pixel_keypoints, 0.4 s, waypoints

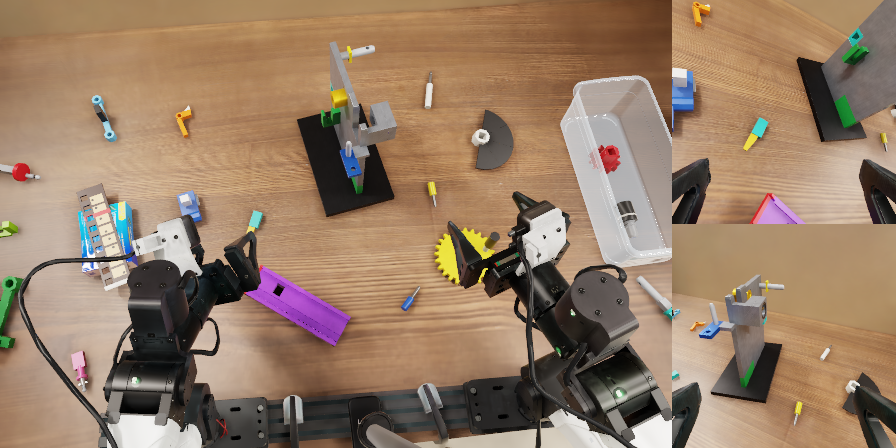R 195 -11 714, -43 -77 47, 90 -41 15, 95. L -162 33 794, 22 -60 77, 88 -22 -42, 91. Camera 891, -1 -37 -93

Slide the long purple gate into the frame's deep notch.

R709599487615508487692456487 L357598488422509508369555505
